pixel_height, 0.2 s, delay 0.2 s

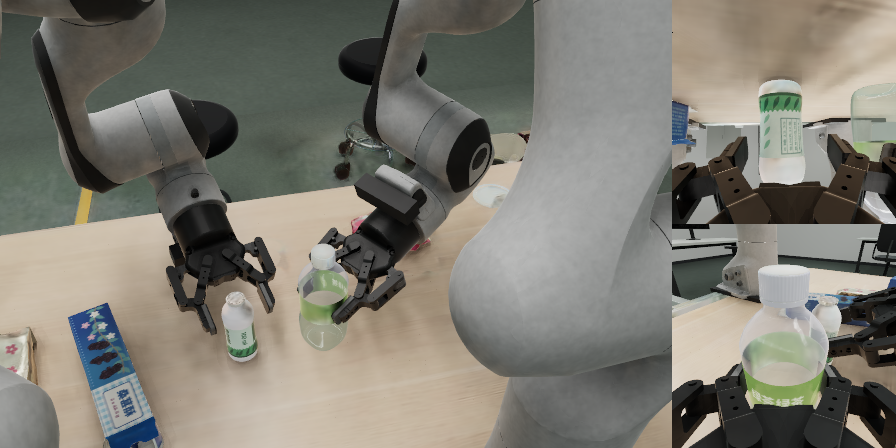R -16 557 548, -68 33 -65, -69 0 72, 58. L -126 567 530, 44 41 -80, 88 0 48, 70. Camera 629, 0 62 79, 100 0 0

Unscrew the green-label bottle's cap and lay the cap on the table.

R325301072500500500460 L227287085501503500498
